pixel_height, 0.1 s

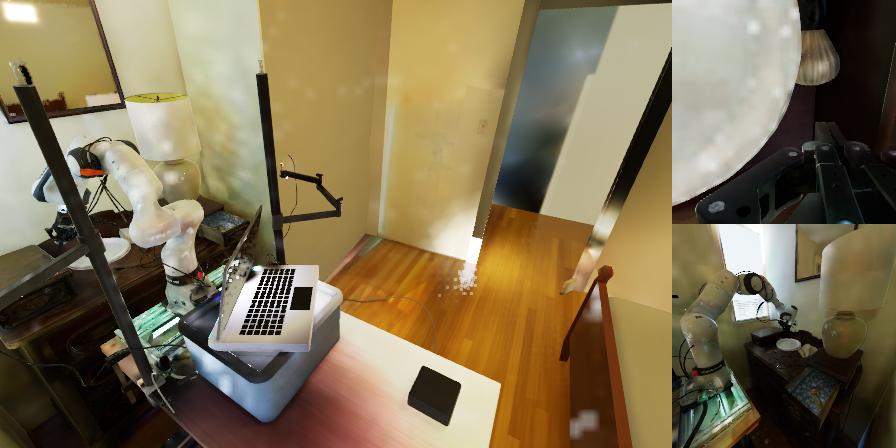R -1261 765 1209, -34 87 -34, -48 -48 -73, 0. Camera 856, 0 47 88, 100 0 0

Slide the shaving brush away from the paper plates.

R057254054501501500499
